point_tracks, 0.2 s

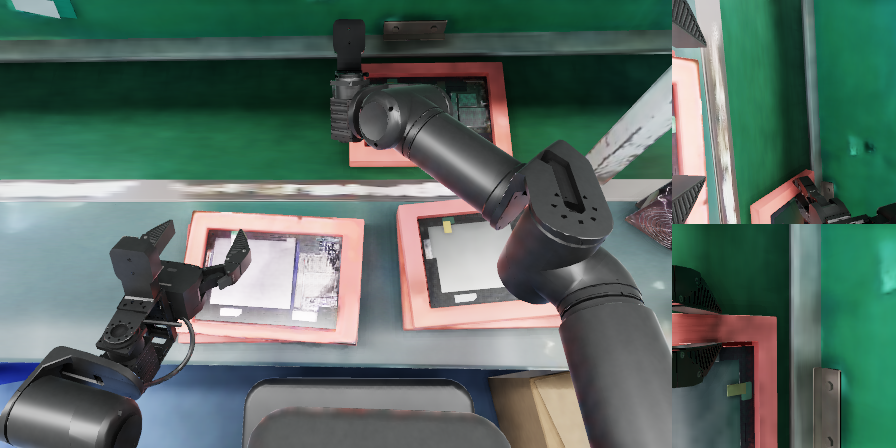R 40 -246 937, 4 -30 95, 100 -1 -4, 28. L -200 1 766, 16 -61 78, 99 13 -10, 108. Camera 852, -4 -31 -95
0: (356.7, 101.2, 0.823)
1: (344.3, 98.2, 0.938)
2: (368.8, 97.7, 0.936)
10: (179.9, 276.5, 0.672)
11: (249.4, 229.7, 0.760)
12: (172.5, 219.5, 0.772)

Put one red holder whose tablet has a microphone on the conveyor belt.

0: (355.9, 103.5, 0.828)
1: (339.6, 100.2, 0.944)
2: (372.6, 99.8, 0.941)
